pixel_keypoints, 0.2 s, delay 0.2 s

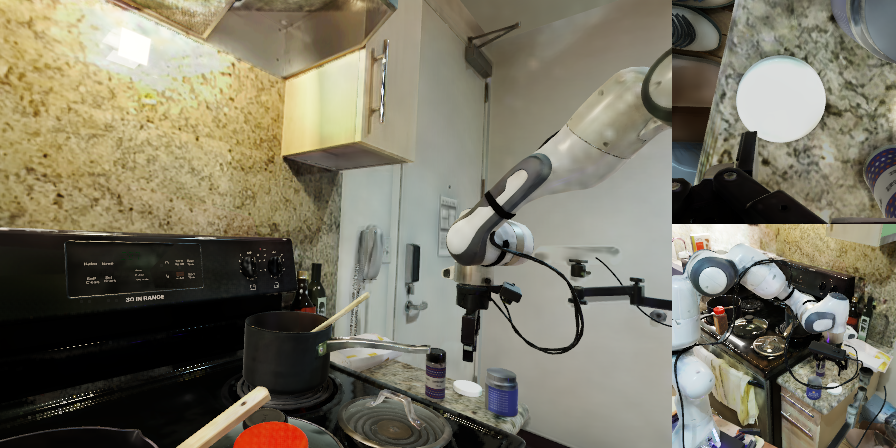R 315 311 805, -6 100 -3, -45 -6 -89, 84. Camera 360, 5 -100 3

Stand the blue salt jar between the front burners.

R657617440656689442653709435
